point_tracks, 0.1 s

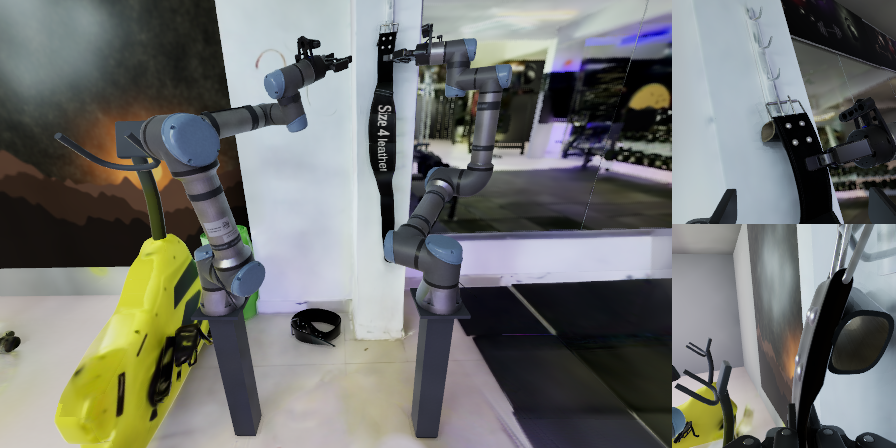R 203 -665 1131, -94 -8 32, 33 -28 90, 9. L 24 -600 1013, 71 -55 44, 70 45 -56, 88. Camera 1275, -4 -94 -35
0: (417.6, 55.1, 1.092)
1: (386.0, 57.4, 1.118)
2: (387.2, 59.2, 1.144)
10: (318.0, 67.2, 0.960)
11: (353.6, 58.8, 0.983)
12: (332.3, 55.3, 1.043)

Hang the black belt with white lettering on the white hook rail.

0: (417.6, 56.7, 1.097)
1: (386.3, 59.3, 1.126)
2: (387.1, 60.4, 1.144)
10: (318.1, 67.3, 0.960)
11: (353.6, 58.8, 0.983)
12: (332.3, 55.4, 1.043)
